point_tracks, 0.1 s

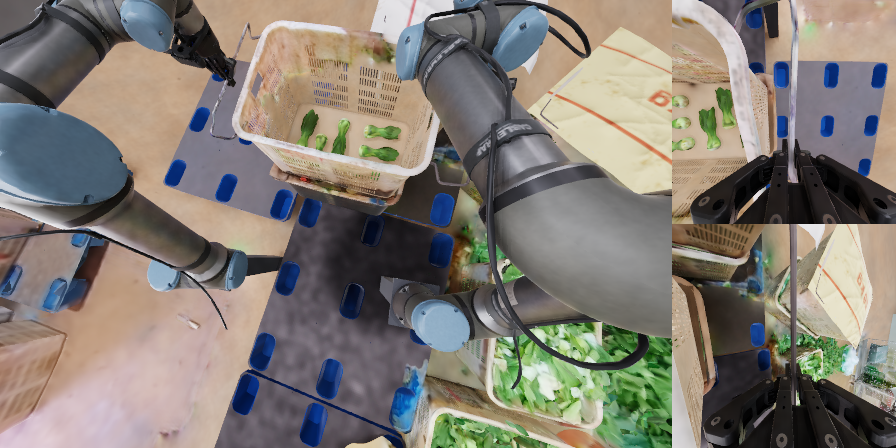R 446 -334 579, 63 29 72, 72 12 -68, 9. L -371 -500 683, 4 15 99, -96 -28 9, 10. Camera 1295, -8 -17 -98
0: (482.6, 78.2, 0.493)
1: (480.1, 113.1, 0.589)
2: (492.3, 110.5, 0.569)
10: (206.2, 45.4, 0.565)
11: (226.3, 80.6, 0.685)
12: (234.2, 82.5, 0.682)

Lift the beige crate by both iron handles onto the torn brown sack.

0: (479.6, 82.0, 0.503)
1: (479.3, 115.3, 0.596)
2: (487.6, 113.6, 0.583)
10: (209.7, 49.8, 0.577)
11: (230.2, 84.1, 0.697)
12: (235.3, 85.3, 0.695)
